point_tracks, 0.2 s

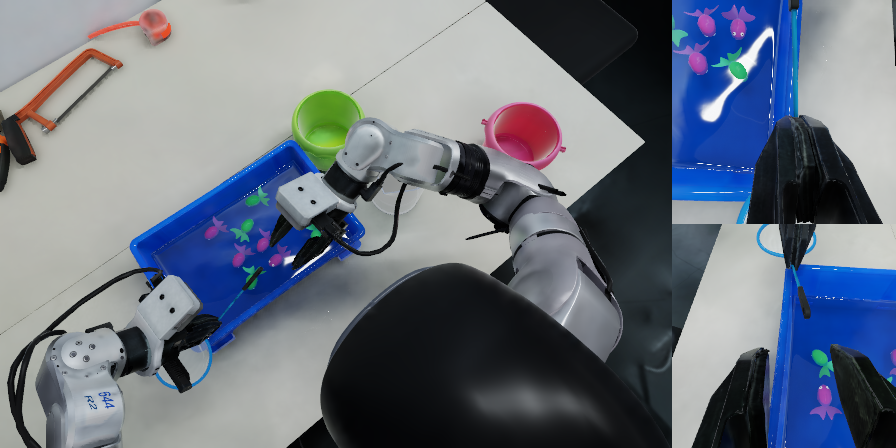R -61 34 571, -61 73 31, -69 -68 25, 36. L -158 127 581, 57 -9 82, 65 66 -38, 2. Camera 726, 0 -31 -95
0: (346.8, 178.5, 0.534)
1: (302.4, 266.9, 0.564)
2: (272.9, 235.7, 0.578)
10: (122.6, 354.0, 0.483)
11: (217.0, 330.2, 0.577)
12: (207.6, 317.3, 0.585)

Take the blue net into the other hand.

0: (332.4, 183.2, 0.536)
1: (287.8, 268.9, 0.567)
2: (264.3, 245.1, 0.578)
10: (122.6, 354.2, 0.483)
11: (216.6, 329.7, 0.577)
12: (208.0, 318.0, 0.585)
